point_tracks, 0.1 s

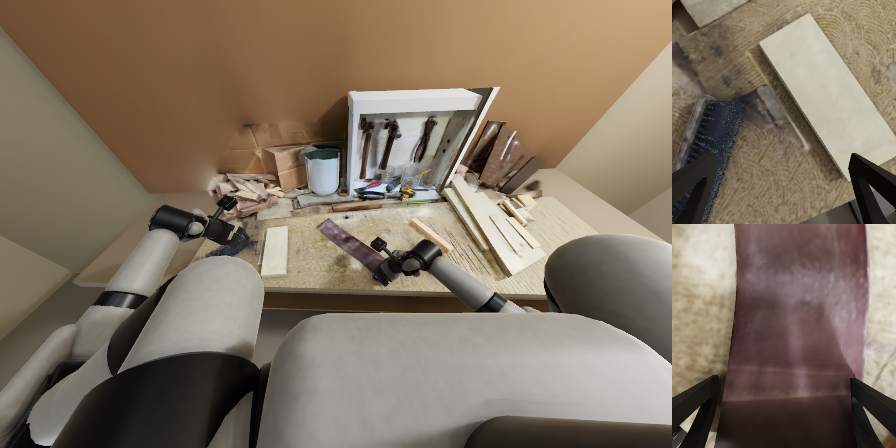R 175 175 708, -27 42 87, 75 -48 46, 85. L -342 38 648, 23 23 95, 91 30 -29, 89. Base. Camera 646, -1 -70 -72
0: (400.7, 263.0, 0.604)
1: (373.5, 279.2, 0.683)
2: (391.1, 262.6, 0.732)
10: (206.1, 227.6, 0.534)
11: (249.0, 240.0, 0.632)
12: (225.0, 230.1, 0.664)
base: (0.000, 0.000, 0.000)

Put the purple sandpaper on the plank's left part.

0: (401.2, 262.8, 0.600)
1: (374.4, 278.9, 0.680)
2: (391.2, 263.1, 0.727)
10: (206.1, 227.6, 0.534)
11: (249.0, 240.0, 0.632)
12: (224.9, 230.1, 0.664)
